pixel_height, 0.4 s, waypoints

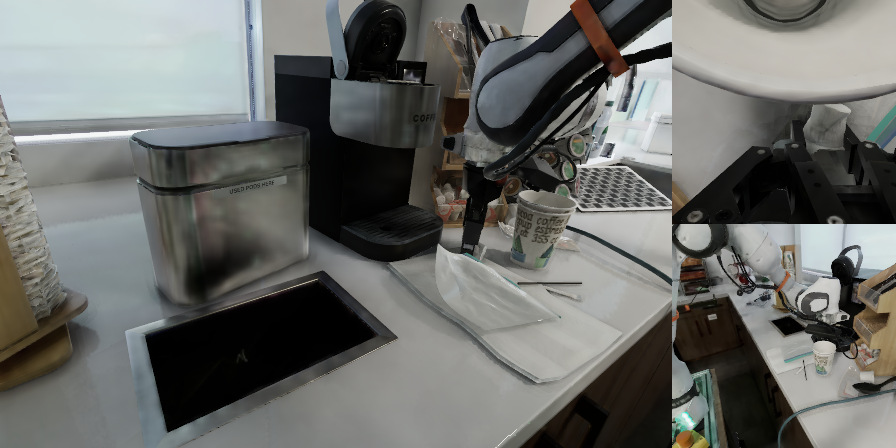R 255 305 579, 0 100 0, -37 0 -93, 29. Camera 319, 2 41 91, 100 -4 0

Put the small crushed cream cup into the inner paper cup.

R469248020500500500499
